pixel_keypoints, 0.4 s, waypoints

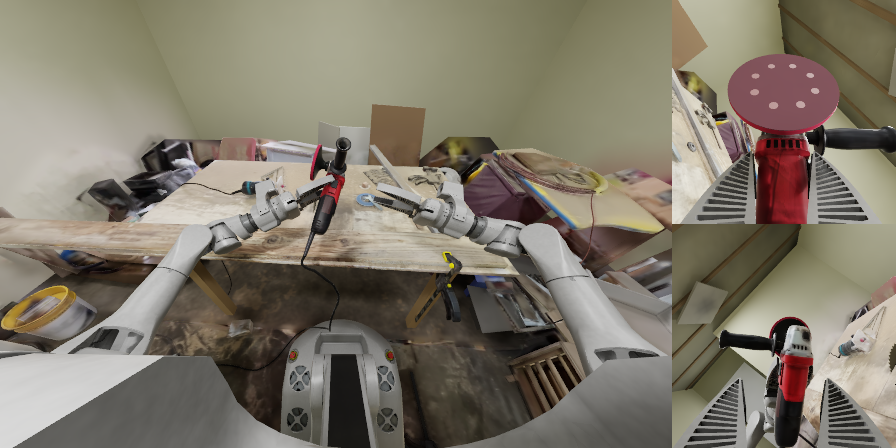R 125 -85 538, -92 -36 17, 11 19 98, 91. L -22 -120 582, 87 -45 18, 6 -25 -97, 64. Base. Camera 552, 0 -74 -67

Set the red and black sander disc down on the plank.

R585477500546444491541466507 L478465510511430511512439445 B500500500
